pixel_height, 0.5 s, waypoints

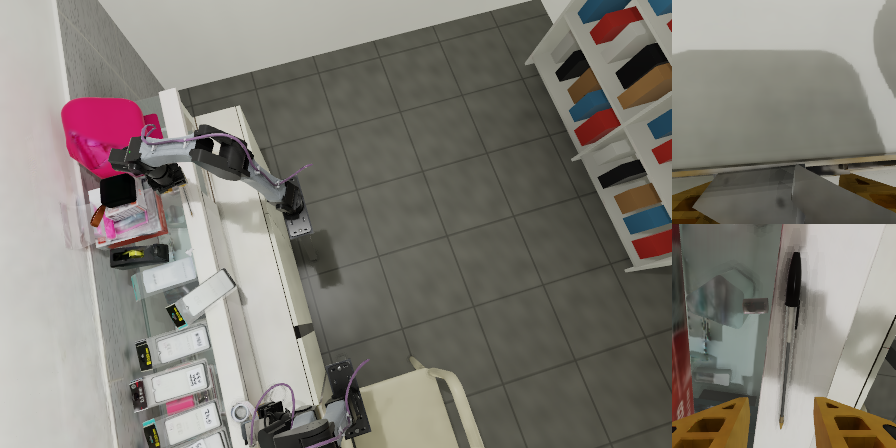R -509 1132 410, -3 100 1, 90 2 44, 29. L -232 1260 -304, -69 71 -13, -22 -3 98, 44. Camera 1418, 0 97 24, 100 0 0

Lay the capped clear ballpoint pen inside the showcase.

R177184280499508496499 L260426162497496499496
